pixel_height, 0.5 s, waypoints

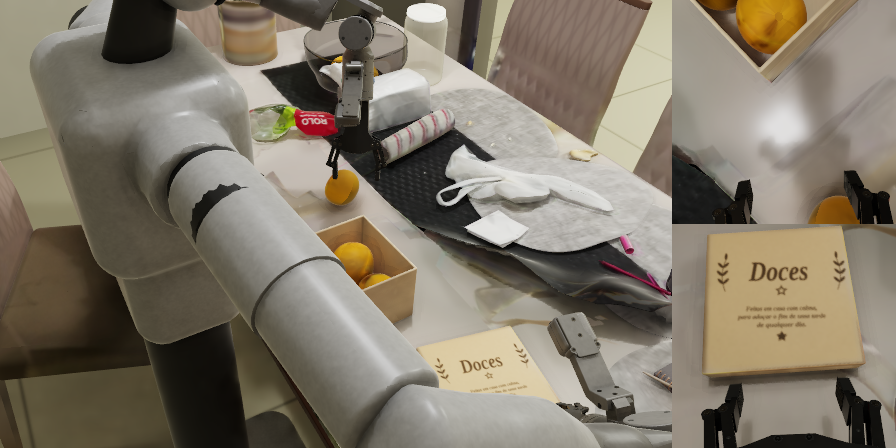R 262 746 519, -19 71 68, 96 0 26, 72. L 36 698 1019, -1 93 -37, -99 4 13, 72. Camera 830, 0 63 78, 100 0 0

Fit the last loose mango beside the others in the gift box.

R535416084500500500501 L351154107505567503501
